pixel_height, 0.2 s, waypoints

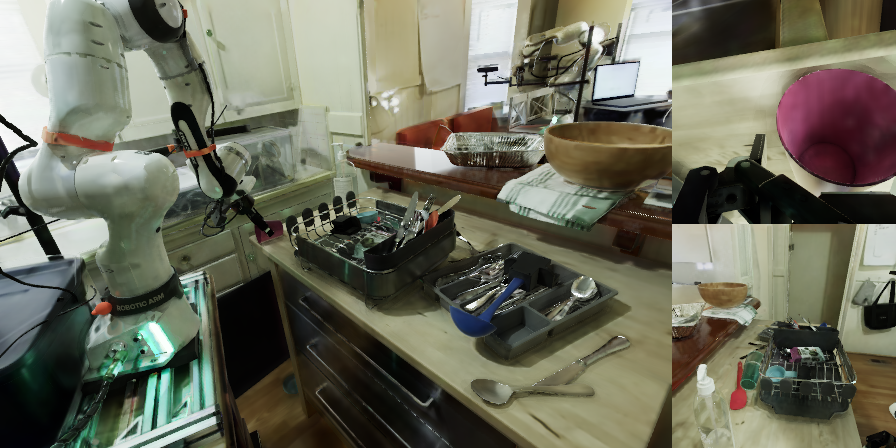R -282 481 1004, 42 88 20, -46 2 89, 84. Camera 515, -4 43 90, 99 10 0

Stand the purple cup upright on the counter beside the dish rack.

R268231029512499479501
